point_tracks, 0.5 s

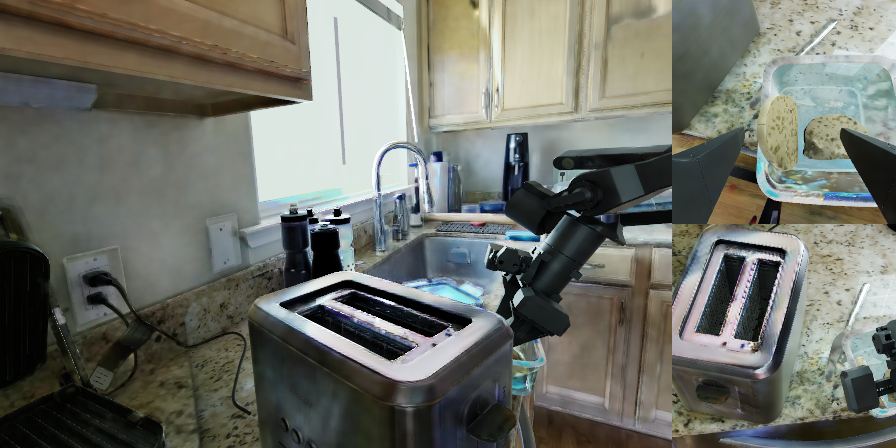R 252 161 557, -47 83 30, 33 -15 93, 86. Camera 367, -6 -98 -18
0: (552.9, 267.3, 0.521)
1: (505.3, 345.8, 0.507)
2: (498.6, 316.5, 0.606)

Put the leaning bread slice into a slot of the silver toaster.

0: (546.3, 272.3, 0.526)
1: (497.8, 344.7, 0.528)
2: (494.3, 324.3, 0.596)
